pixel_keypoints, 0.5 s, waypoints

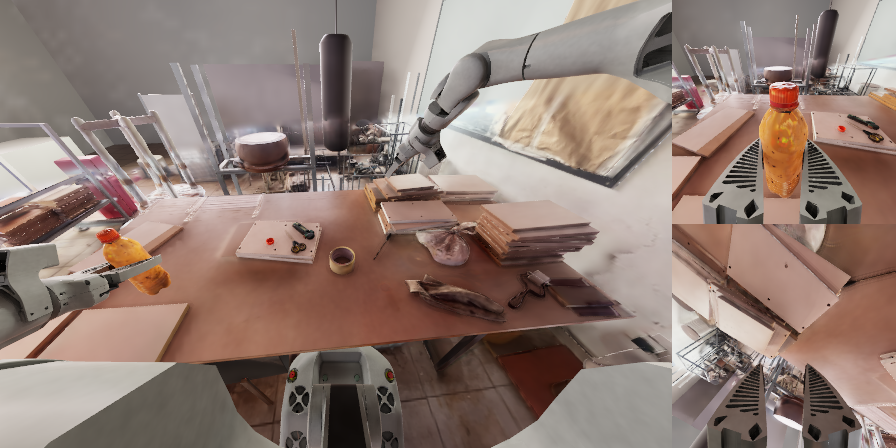R 242 -222 763, -11 22 97, -76 61 -22, 74. L -503 96 481, -7 -18 98, 100 -6 6, 72. Base. Camera 566, 0 -78 -63

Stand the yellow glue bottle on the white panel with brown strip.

R573393500568409502550429498 L228543672287520639249532600 B500500500
